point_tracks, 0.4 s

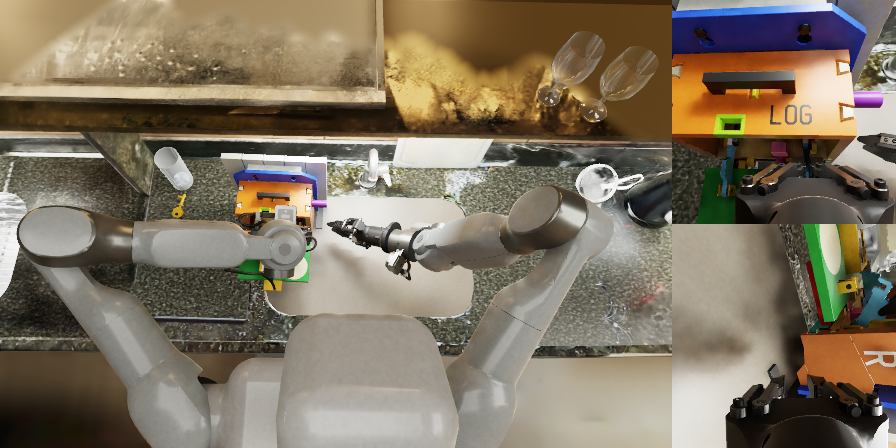R -9 8 1213, -77 -16 62, -45 -54 -70, 27. L -102 11 1123, -1 -13 99, 100 4 2, 6. Camera 1217, 1 -33 -94
0: (369.4, 235.0, 1.139)
1: (336.6, 231.9, 1.230)
2: (328.5, 222.3, 1.196)
10: (290.5, 236.4, 1.004)
11: (299.8, 228.9, 1.123)
12: (289.3, 228.4, 1.123)

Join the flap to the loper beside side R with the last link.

0: (369.5, 235.0, 1.139)
1: (336.8, 232.1, 1.230)
2: (328.5, 222.4, 1.196)
10: (291.7, 236.4, 1.004)
11: (300.0, 228.8, 1.123)
12: (291.8, 228.5, 1.123)
